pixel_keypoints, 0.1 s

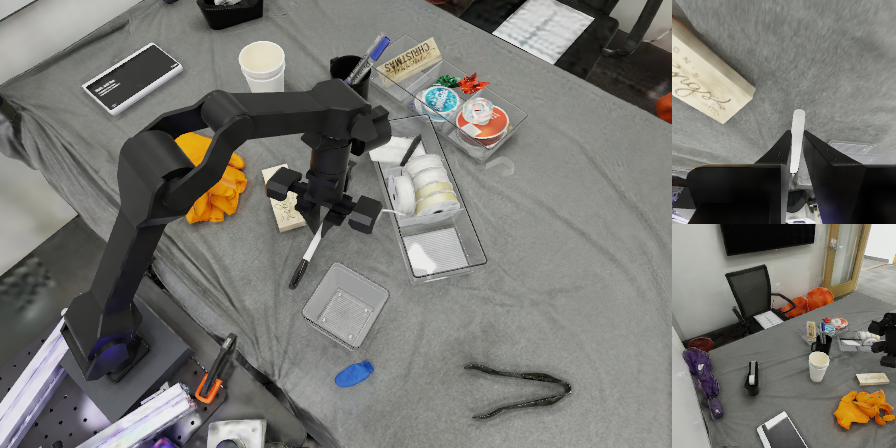R -29 11 747, -12 71 69, 92 35 -19, 8. Camera 725, 0 -46 -89

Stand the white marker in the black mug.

R489418493479494498489501500
